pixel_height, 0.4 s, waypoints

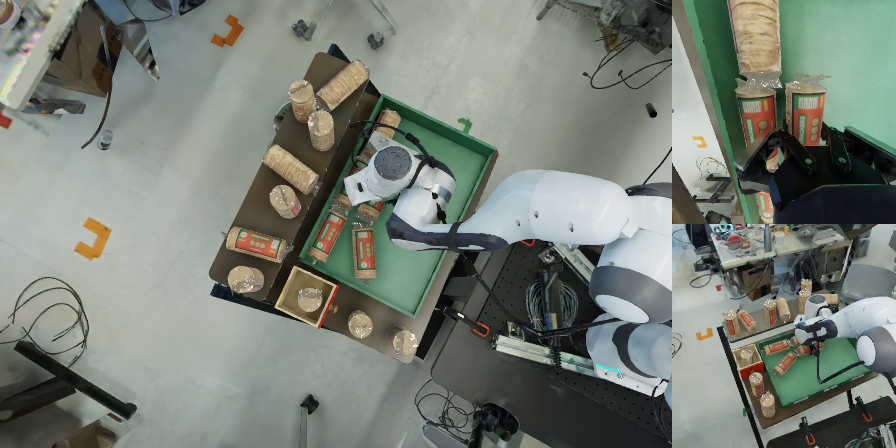R 109 1187 225, 0 100 1, 89 0 -46, 54. Camera 1225, 0 99 12, 100 0 0

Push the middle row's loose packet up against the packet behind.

R375196040498499499461
